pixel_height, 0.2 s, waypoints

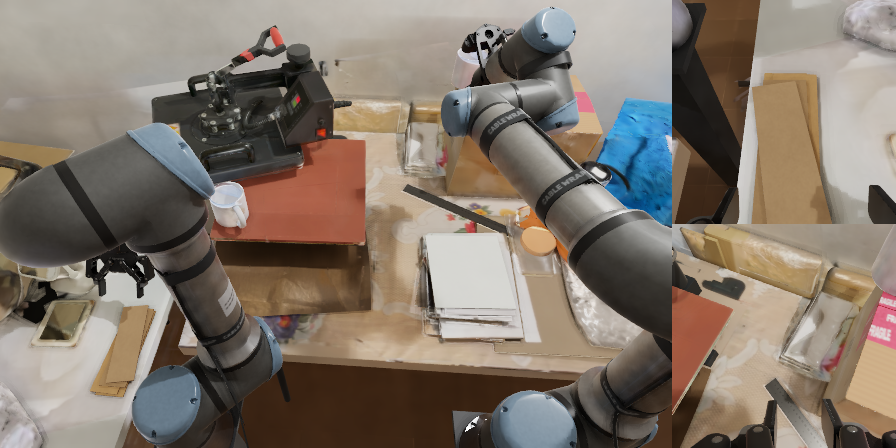R 288 601 835, -18 84 52, 94 -2 35, 34. L -507 893 503, -5 76 -65, -100 0 6, 87. Camera 968, 0 78 63, 100 0 0

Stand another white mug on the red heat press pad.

R506091382501517500501
